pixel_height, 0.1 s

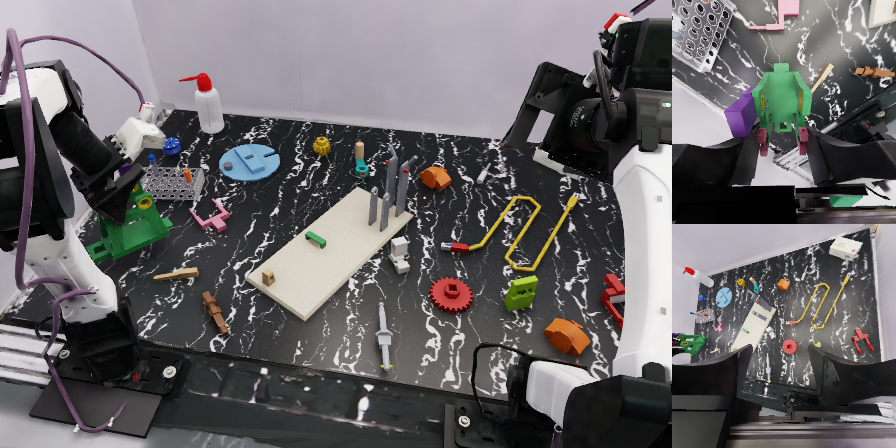R 271 386 549, -3 52 85, 94 30 -15, 89. L -383 581 656, 31 93 22, 60 -1 -80, 62. Camera 716, 0 69 72, 100 0 0

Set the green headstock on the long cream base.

R543148330 L117194164499493503459
